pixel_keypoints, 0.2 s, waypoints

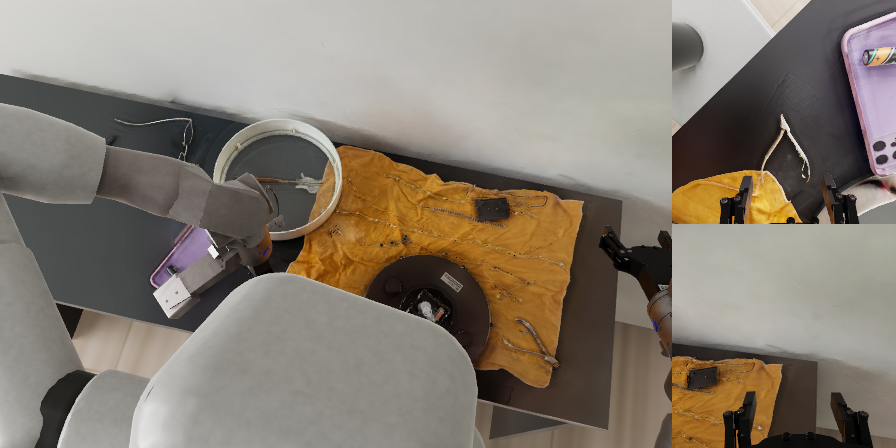R 427 18 899, 7 -56 83, 100 9 -3, 70. L -118 85 1016, 0 36 93, -60 -75 29, 65. Camera 1023, 0 -36 -93

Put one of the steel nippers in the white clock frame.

R828600500 L419549514412552513443616512
